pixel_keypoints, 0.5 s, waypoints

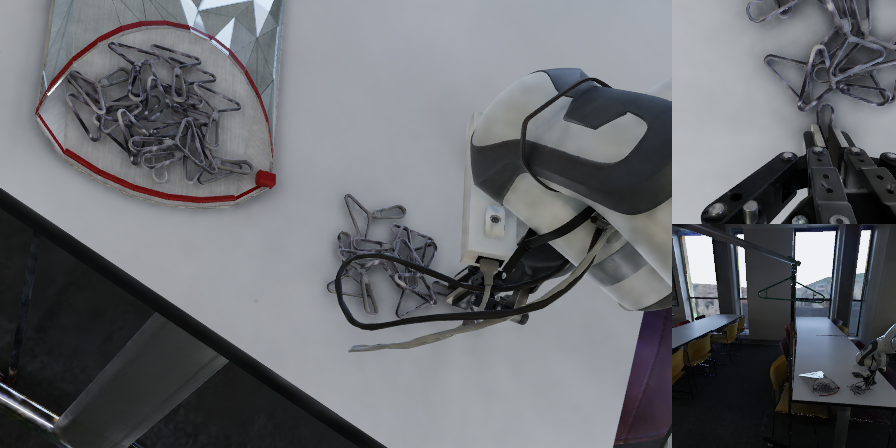R 117 62 931, -47 44 76, 11 -83 54, 9. Camera 696, 47 -44 -76

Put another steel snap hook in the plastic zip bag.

R753444418661556429661526424
